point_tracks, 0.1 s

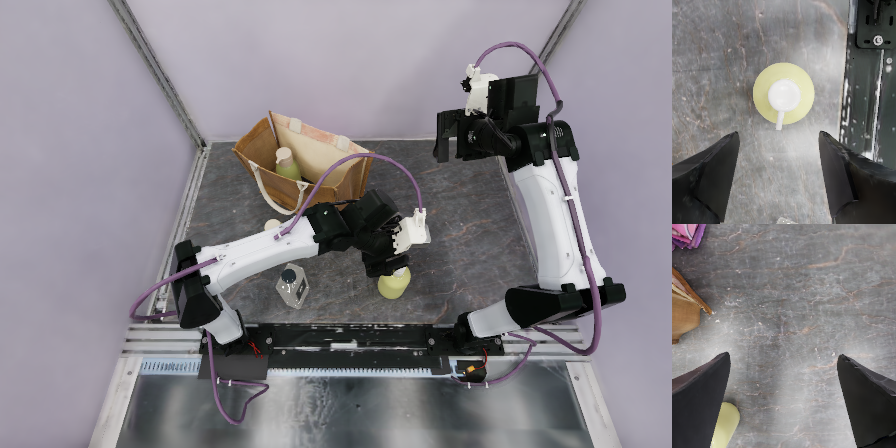R 277 -176 678, -11 -35 93, 99 -15 7, 86. L 126 84 704, 69 33 64, 3 87 -49, 65. Camera 864, -2 -49 -87
0: (486.5, 154.2, 0.566)
1: (433.8, 150.8, 0.675)
2: (477.7, 144.7, 0.682)
10: (355.8, 244.4, 0.627)
11: (390.6, 275.8, 0.683)
12: (386.2, 242.8, 0.725)

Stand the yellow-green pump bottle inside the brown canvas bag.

0: (486.5, 154.2, 0.566)
1: (433.8, 150.7, 0.675)
2: (477.7, 144.7, 0.681)
10: (358.3, 246.7, 0.635)
11: (392.6, 277.7, 0.690)
12: (388.2, 244.8, 0.733)
